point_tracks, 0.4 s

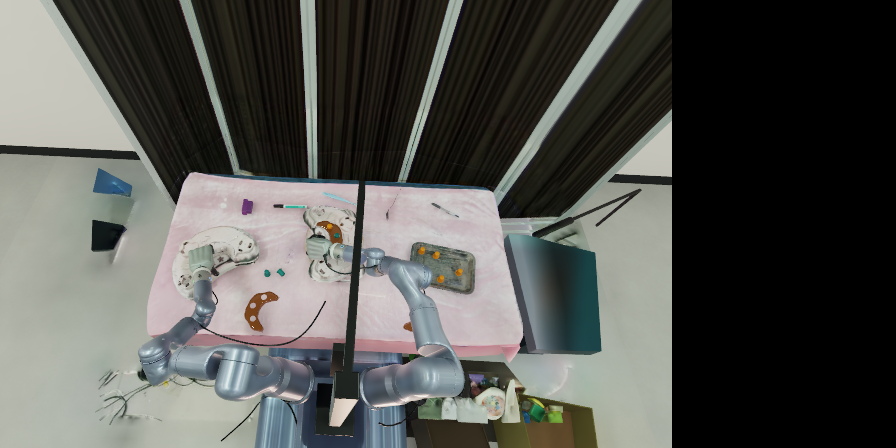R -45 88 1443, 22 12 97, -97 14 21, 82, tips -26 75 136, -36 147 140, -40 79 98, -50 82 79, -68 78 74. L -451 146 1410, 16 31 94, -30 -89 35, 70, tips -8 78 130, 5 139 142, 15 78 86, 28 81 72, 46 79 68. Camera 1382, 3 -51 -86
0: (315.4, 245.0, 1.327)
1: (337.2, 245.3, 1.432)
2: (311.3, 248.7, 1.454)
3: (-0.026, 0.075, 0.136)
4: (-0.036, 0.147, 0.140)
5: (-0.040, 0.079, 0.098)
6: (-0.050, 0.082, 0.079)
7: (-0.068, 0.078, 0.074)
10: (198.5, 255.7, 1.297)
11: (212.3, 252.2, 1.425)
12: (216.9, 274.6, 1.394)
13: (-0.008, 0.078, 0.130)
14: (0.005, 0.139, 0.142)
15: (0.015, 0.078, 0.086)
16: (0.028, 0.081, 0.072)
17: (0.046, 0.079, 0.068)

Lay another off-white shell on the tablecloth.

0: (316.1, 246.4, 1.337)
1: (335.4, 246.8, 1.444)
2: (314.5, 249.6, 1.462)
10: (197.2, 254.5, 1.288)
11: (211.6, 253.8, 1.412)
12: (215.2, 270.9, 1.388)
13: (-0.008, 0.078, 0.131)
